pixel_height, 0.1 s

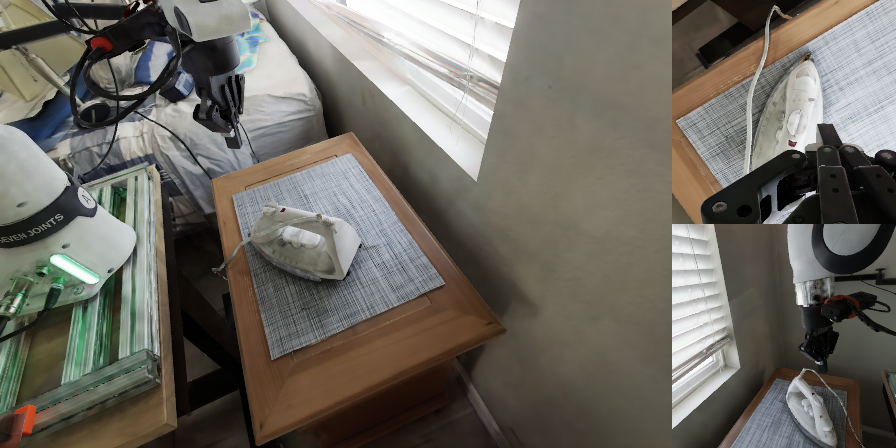R -202 277 436, -12 99 -1, 15 3 99, 0. Camera 542, -11 75 65, 99 14 0

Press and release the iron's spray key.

R249166224503515504501
